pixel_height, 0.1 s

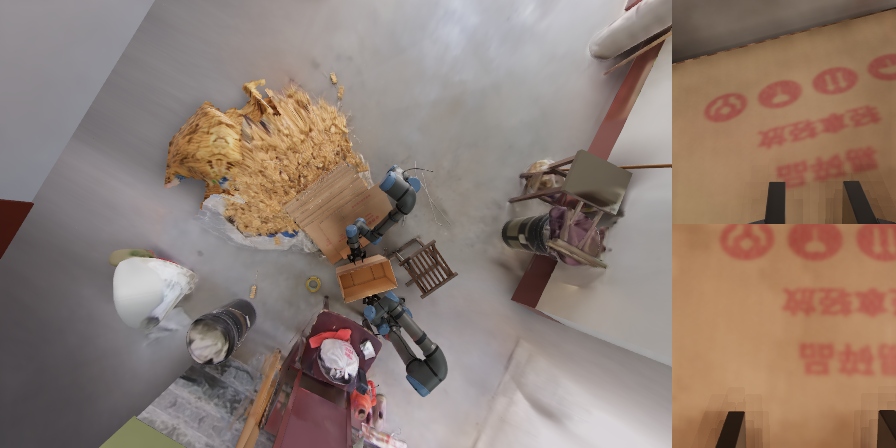R 167 1516 -222, 22 58 -78, 96 3 29, 54. L 241 1515 -444, -14 88 45, -99 -11 -10, 24. Camera 1701, 0 100 4, 100 0 0

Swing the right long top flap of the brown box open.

R359262226516499506489 L370296226492499498522
